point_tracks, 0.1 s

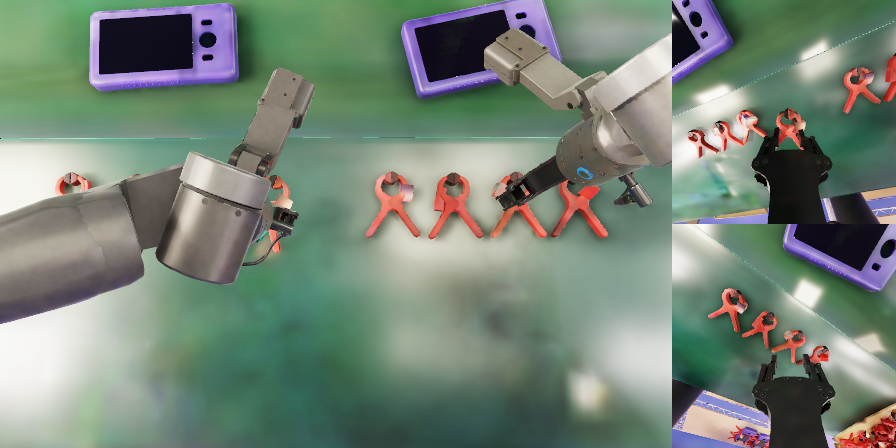R 223 -45 620, -1 14 99, 83 -56 9, 47. L -86 -19 633, 0 -5 100, 93 37 2, 34. Camera 696, -1 -16 -99
0: (573.3, 158.9, 0.502)
1: (503.7, 201.4, 0.618)
2: (549.4, 169.9, 0.623)
10: (247.3, 211.4, 0.513)
11: (285.1, 216.7, 0.633)
12: (243.2, 200.0, 0.632)

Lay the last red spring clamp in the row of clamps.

0: (573.3, 158.9, 0.502)
1: (503.3, 201.6, 0.617)
2: (549.7, 169.6, 0.623)
10: (239.9, 210.6, 0.524)
11: (272.9, 209.5, 0.644)
12: (242.6, 202.8, 0.644)
